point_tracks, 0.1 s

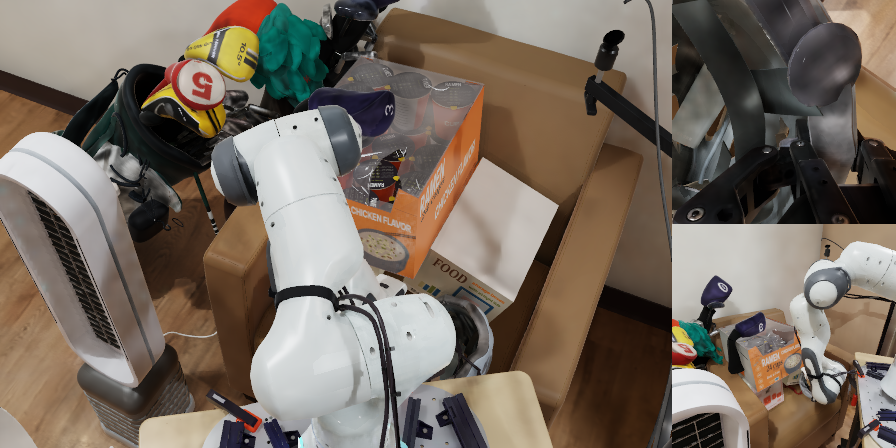R 126 283 1625, 34 62 71, -94 30 19, 27. Camera 1306, 0 -61 -79
0: (379.3, 330.5, 1.540)
1: (407.5, 357.4, 1.621)
2: (385.9, 363.6, 1.630)

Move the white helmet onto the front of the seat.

0: (379.6, 329.8, 1.538)
1: (401.4, 358.6, 1.622)
2: (392.2, 361.2, 1.626)
